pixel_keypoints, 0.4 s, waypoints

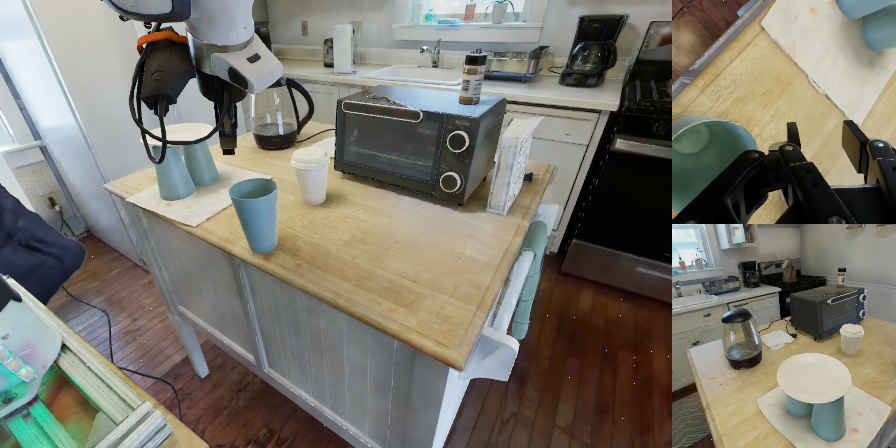R -200 -153 636, -21 50 84, -21 -86 47, 37. Camera 405, -3 -84 -53

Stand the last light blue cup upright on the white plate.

R389315393403440344412411389
